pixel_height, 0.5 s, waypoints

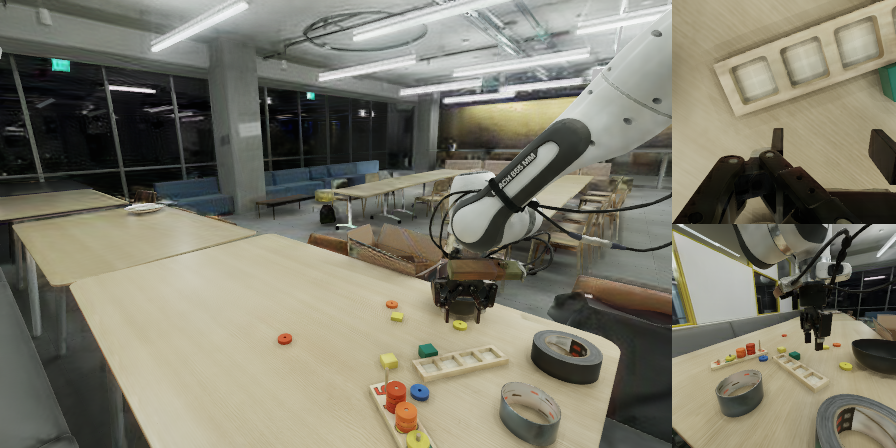R 290 416 691, 2 100 0, -100 2 9, 62. Camera 500, 0 25 97, 100 2 0

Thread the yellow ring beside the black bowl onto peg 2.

R462314042500516502499
